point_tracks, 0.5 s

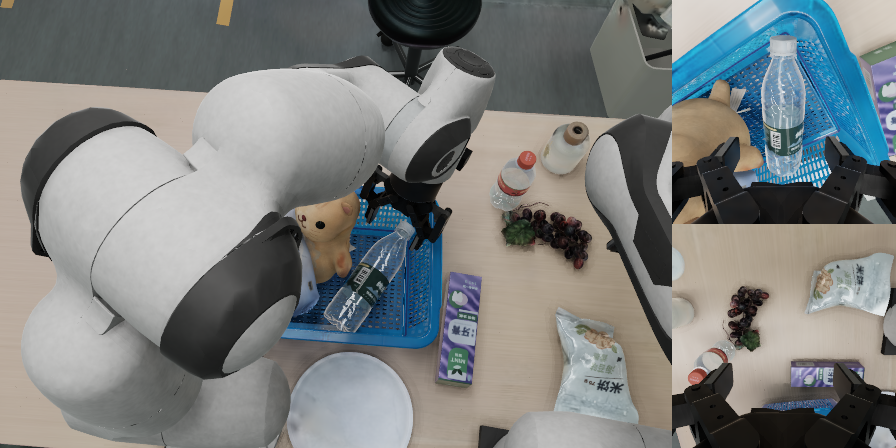R 373 -12 808, -1 38 92, -17 91 -38, 85. L 92 10 977, -21 63 75, 82 53 -22, 74. Camera 1055, 0 -38 -92
0: (661.1, 173.4, 0.697)
1: (615.6, 180.1, 0.828)
2: (615.8, 251.3, 0.788)
10: (416.2, 179.1, 0.887)
11: (417.9, 245.7, 0.967)
12: (369.1, 214.5, 0.987)

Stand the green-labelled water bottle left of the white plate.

10: (402.4, 207.1, 0.941)
11: (403.6, 269.7, 1.017)
12: (360.6, 236.4, 1.044)
